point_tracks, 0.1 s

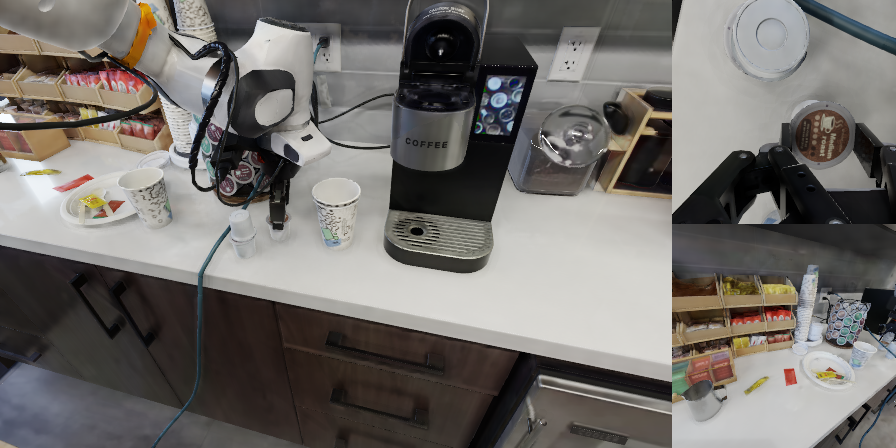R -113 -15 703, -13 74 66, -4 -67 74, 49. Camera 473, -3 -79 -62
0: (280.9, 165.5, 0.624)
1: (277.7, 228.5, 0.678)
2: (280.6, 205.5, 0.729)

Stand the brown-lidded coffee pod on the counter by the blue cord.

0: (281.3, 166.8, 0.627)
1: (278.6, 223.0, 0.694)
2: (280.0, 213.5, 0.716)
